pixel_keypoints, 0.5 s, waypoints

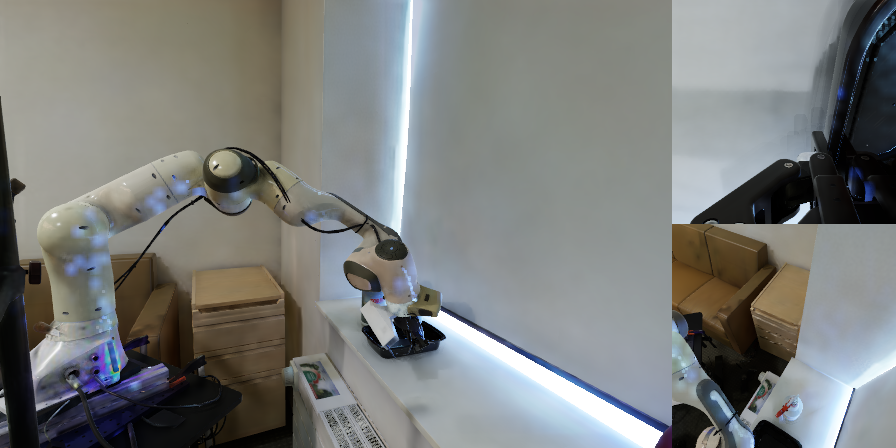R 218 334 900, 29 81 51, -32 -42 85, 11. Camera 522, 2 -99 -13

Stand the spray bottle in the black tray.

R568624482587693442565651519
